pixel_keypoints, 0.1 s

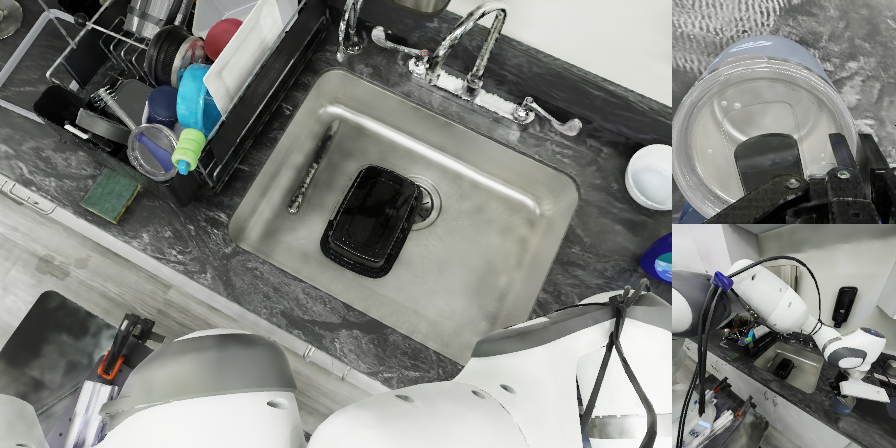R 357 264 783, -5 31 95, -99 -15 0, 8. Camera 943, 0 -30 -95

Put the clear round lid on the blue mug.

R809786499766785499752783499
